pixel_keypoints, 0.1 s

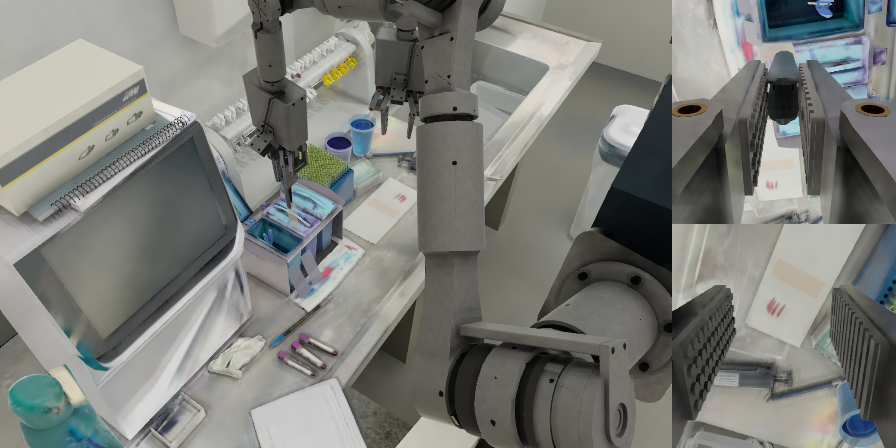R 119 -187 1118, 1 67 74, -97 -17 16, 41. L -87 -83 985, 1 60 80, -73 -54 42, 13. Camera 961, 0 -68 -73

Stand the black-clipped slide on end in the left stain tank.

R566278500577360500544354500 L440350505440423502451434505
